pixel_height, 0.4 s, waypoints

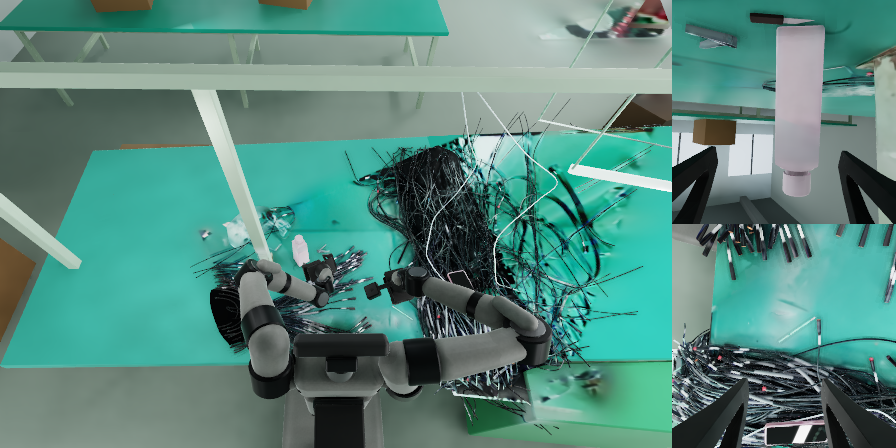R 214 1094 461, 0 100 -1, -27 0 96, 46. L -60 1240 665, -37 56 74, -89 0 -45, 79. Camera 1374, 2 83 56, 100 -2 0

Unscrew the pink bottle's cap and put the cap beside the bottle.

R395296280500500500502 L312262130499493500501
